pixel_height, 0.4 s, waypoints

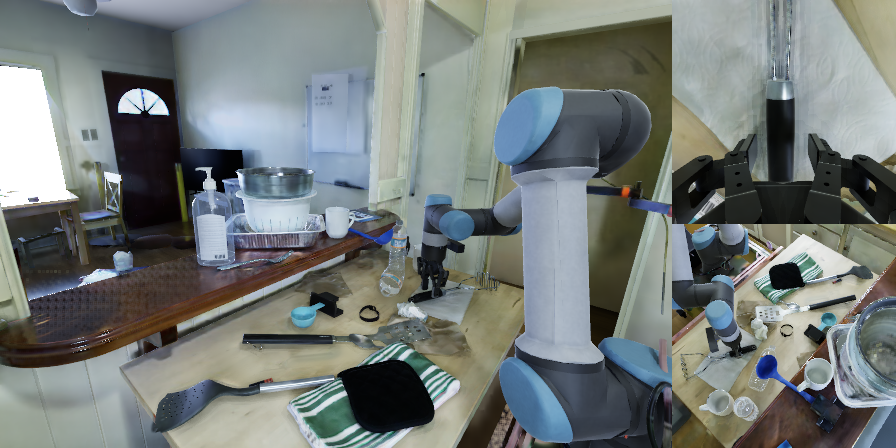R 309 484 943, 0 100 -1, 33 -1 -94, 46. Camera 525, 0 28 96, 100 -2 0

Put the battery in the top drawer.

R429276091501501500499
